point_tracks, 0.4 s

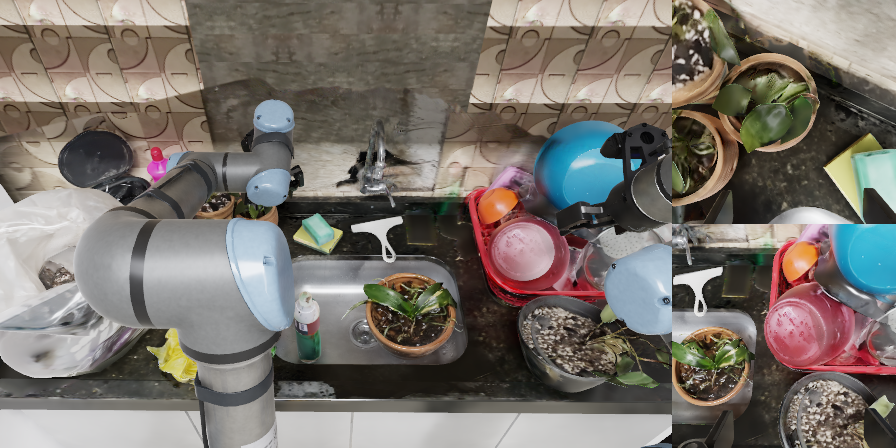R 408 9 750, -2 28 96, 100 -1 2, 88. L -156 -55 1142, -13 47 87, 89 -33 31, 87. Camera 957, 0 -70 -72
0: (635.7, 205.7, 0.635)
1: (555.4, 229.7, 0.749)
2: (621.1, 229.1, 0.751)
10: (273.1, 173.7, 1.038)
11: (292.8, 194.8, 1.159)
12: (252.1, 208.4, 1.126)

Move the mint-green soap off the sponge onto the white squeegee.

10: (320.7, 196.3, 1.122)
11: (330.8, 211.5, 1.247)
12: (295.9, 226.9, 1.206)
